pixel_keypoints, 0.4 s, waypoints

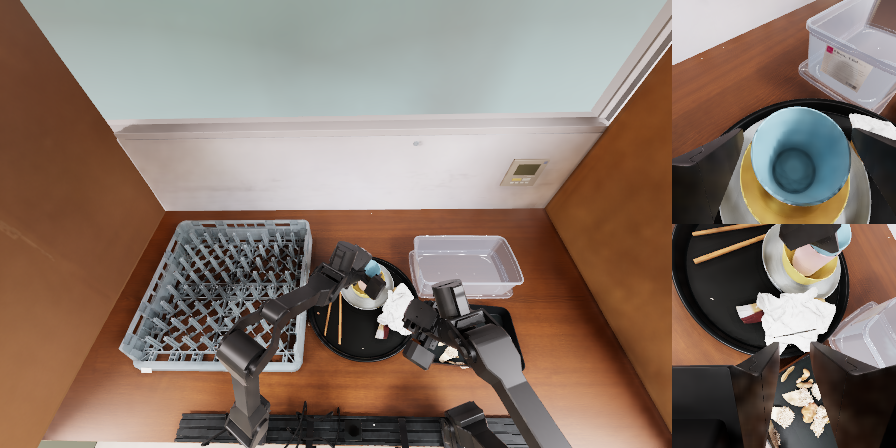R 207 240 710, -20 15 97, 53 -81 24, 22. L 102 138 894, 60 -7 80, 70 53 -48, 85. Camera 899, -3 -64 -77

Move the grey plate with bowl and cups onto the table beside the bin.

R610657500577656499587630501 L511569474547574474519541480
